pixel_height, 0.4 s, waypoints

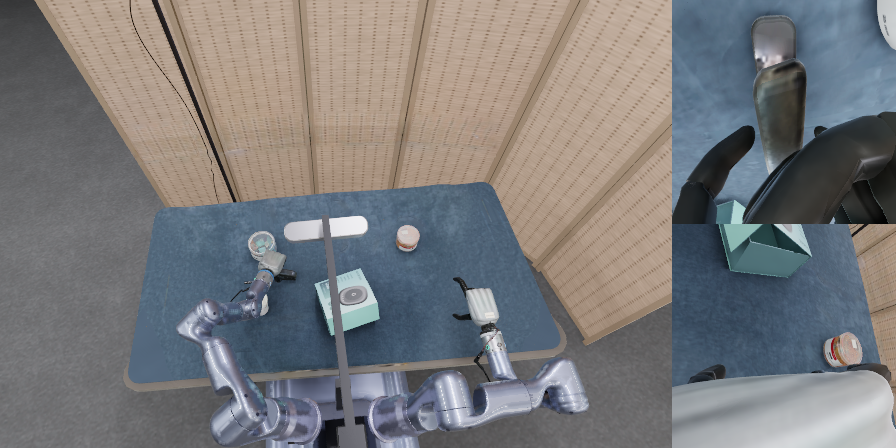R 356 1147 453, -60 65 47, 1 -58 81, 103, tips -17 67 142, -21 155 144, -31 82 98, -43 82 79, -60 84 69. L -236 1306 622, 24 97 6, 9 -8 99, 43, tips 0 85 128, 14 120 154, 20 80 98, 33 81 78, 48 86 68. Camera 1342, -2 84 54, 100 2 0

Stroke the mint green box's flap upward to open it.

R449299189488485518500 L280270060500500499516t500499502i499504501
